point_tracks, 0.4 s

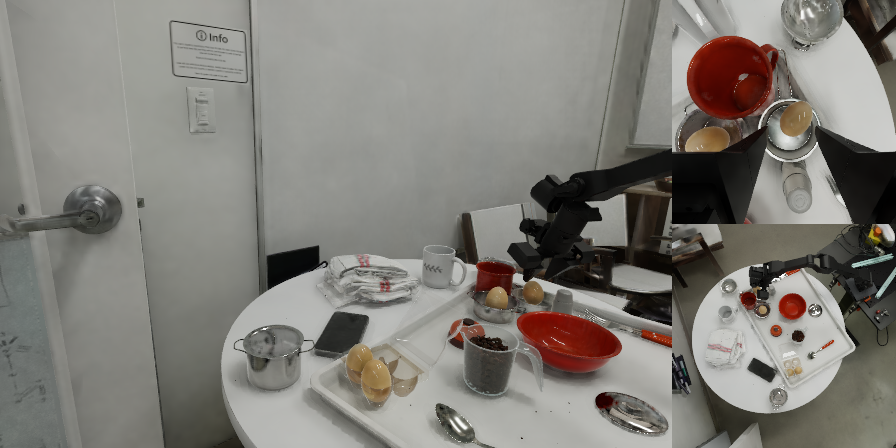R 464 121 908, -12 80 59, 96 -5 26, 54. Camera 419, 2 -97 -25
0: (561.8, 235.9, 0.837)
1: (524.3, 277.9, 0.898)
2: (551.0, 275.3, 0.918)

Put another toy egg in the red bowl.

0: (563.9, 225.6, 0.831)
1: (525.6, 268.5, 0.892)
2: (552.8, 266.0, 0.912)
